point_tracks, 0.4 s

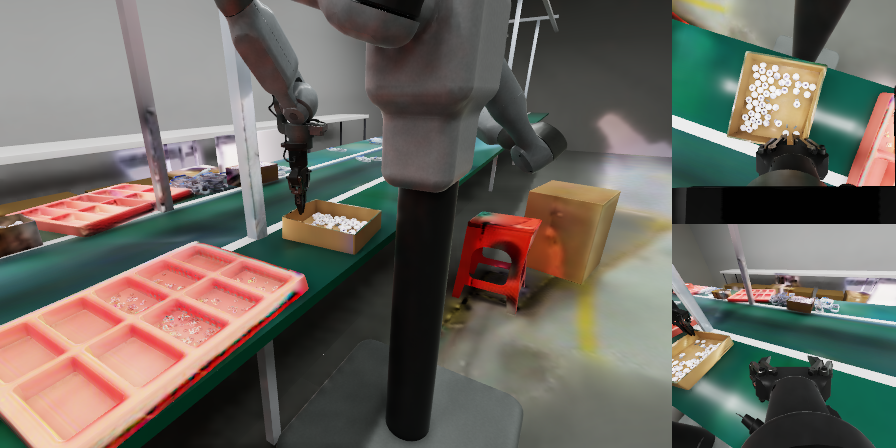R 197 -259 1295, -79 49 36, 21 -34 92, 89. L -96 -38 961, 2 93 37, -24 37 -90, 15. Camera 379, -1 -93 -36
0: (416.3, 136.6, 1.252)
1: (387.3, 157.5, 1.245)
2: (389.3, 152.9, 1.346)
10: (298.8, 168.0, 0.916)
11: (299.3, 212.6, 0.946)
12: (303.5, 208.5, 0.977)

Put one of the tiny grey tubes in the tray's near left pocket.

10: (299.5, 172.7, 0.922)
11: (299.5, 217.0, 0.950)
12: (303.8, 213.0, 0.980)
